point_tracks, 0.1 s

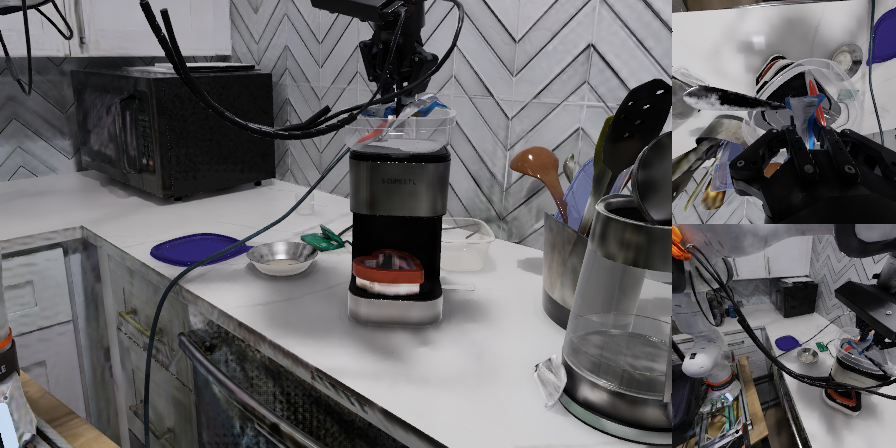R 85 -163 829, 3 86 50, -59 -39 71, 29. Camera 392, 0 -96 -29
0: (397.3, 21.6, 0.769)
1: (407.0, 113.6, 0.812)
2: (384.3, 105.0, 0.847)

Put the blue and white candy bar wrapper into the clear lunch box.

0: (399.9, 24.5, 0.773)
1: (402.9, 113.1, 0.827)
2: (393.6, 109.6, 0.841)
